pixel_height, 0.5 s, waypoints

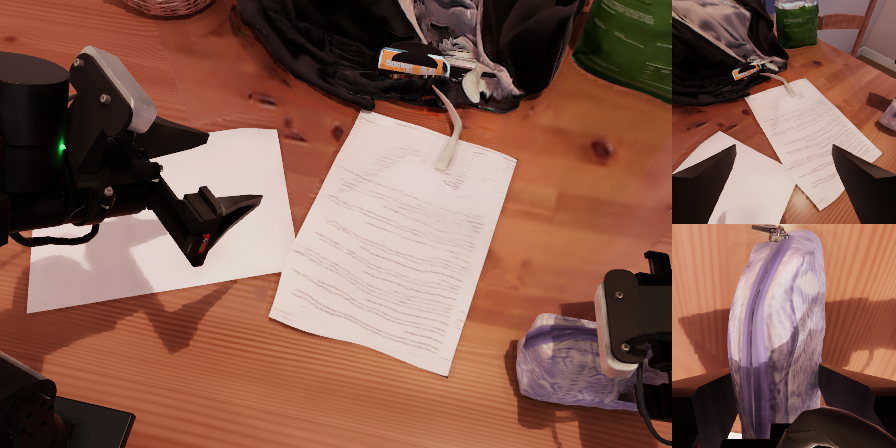R 275 578 173, -16 99 2, -10 0 -99, 51. L -100 446 310, 70 54 48, 60 -7 -80, 88. Camera 625, 0 87 50, 100 0 0

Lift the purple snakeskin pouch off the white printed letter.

R625369047500500500524
